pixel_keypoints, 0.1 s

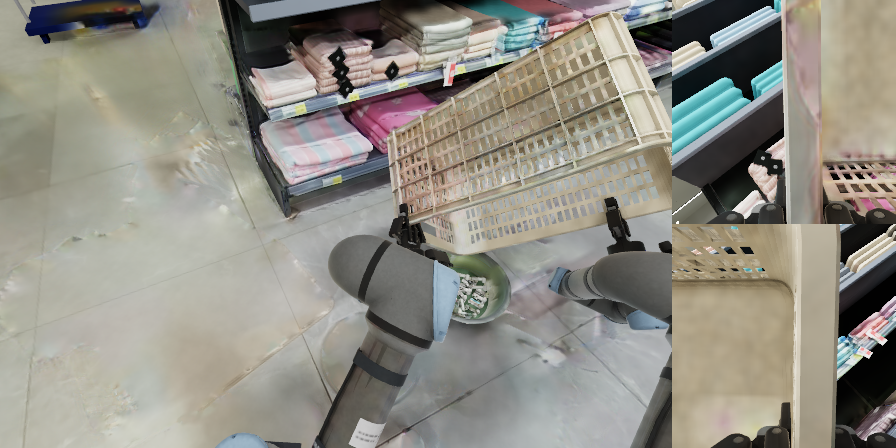R 737 -56 939, -3 -95 32, 72 20 67, 19. L 187 -39 934, -1 -95 30, 71 20 67, 20. Camera 1107, -1 -66 -75

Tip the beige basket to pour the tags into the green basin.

R792519478772456505774461491 L574529477571469489566466504
